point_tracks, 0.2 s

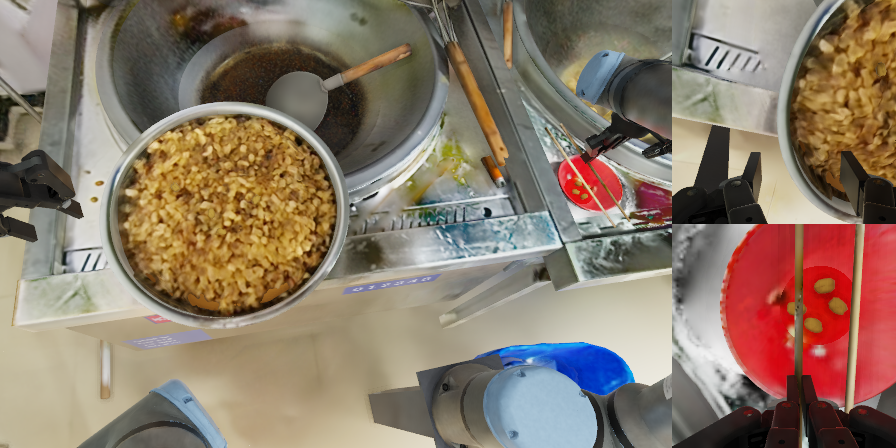R 557 -149 885, -10 40 91, -92 30 -23, 5. L -337 -4 477, 12 30 95, 89 -46 4, 54. Camera 755, 10 -40 -91
0: (630.8, 122.1, 0.776)
1: (593.2, 154.9, 0.888)
2: (584.5, 157.9, 0.882)
10: (-52.6, 179.6, 0.363)
11: (80.3, 206.2, 0.478)
12: (23.0, 235.0, 0.475)

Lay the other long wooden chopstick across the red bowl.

0: (630.7, 122.2, 0.776)
1: (595.8, 154.3, 0.890)
2: (581.9, 159.0, 0.881)
10: (-52.6, 179.7, 0.363)
11: (80.4, 206.1, 0.478)
12: (22.8, 235.0, 0.475)
